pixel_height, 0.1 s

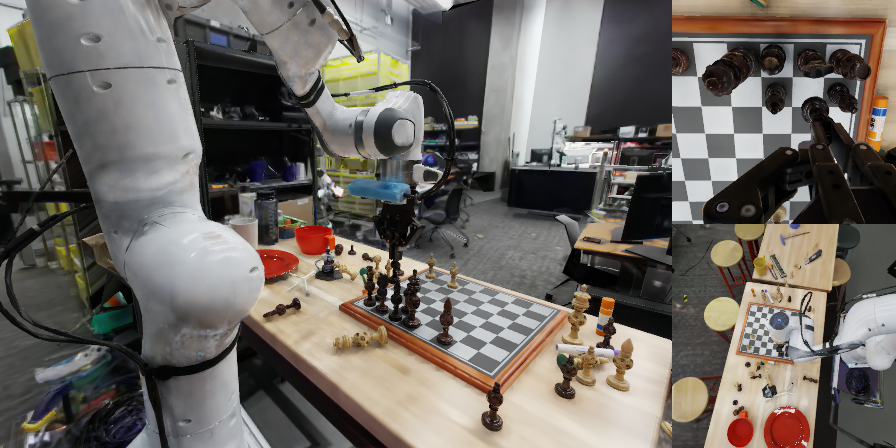R 135 247 703, -1 100 0, -65 -1 76, 9. Camera 391, 0 24 97, 100 0 0

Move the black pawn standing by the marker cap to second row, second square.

R395265120500500500492
